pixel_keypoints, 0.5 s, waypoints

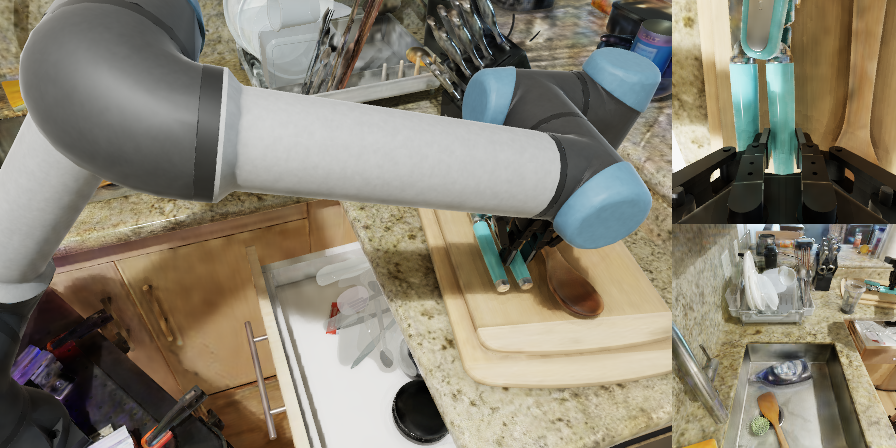R 270 43 702, -12 70 70, 99 1 16, 21. Camera 782, 0 -70 -72

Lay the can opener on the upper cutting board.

R713460510672549511685549507
